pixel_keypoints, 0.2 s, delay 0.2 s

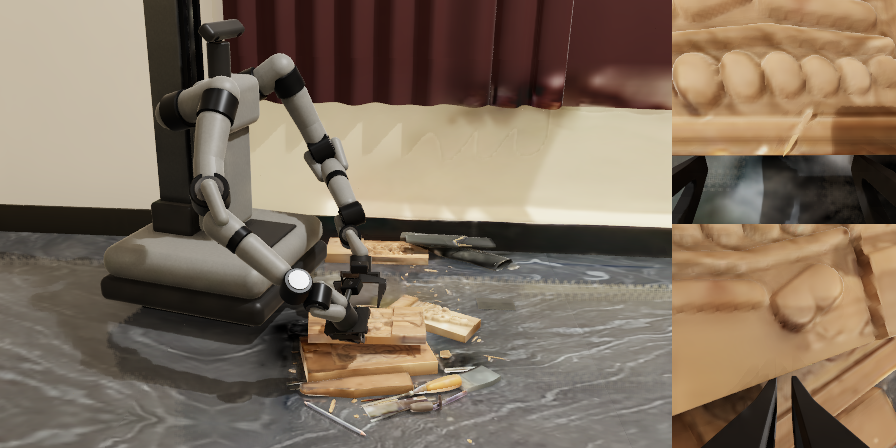R 57 270 1659, 38 59 71, 91 -11 -39, 9. L 60 216 1813, -3 97 -25, -100 -2 6, 89. Camera 905, 0 -94 -34

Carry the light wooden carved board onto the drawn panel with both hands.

R507635496518674497532677493 L508560462491631451532629460
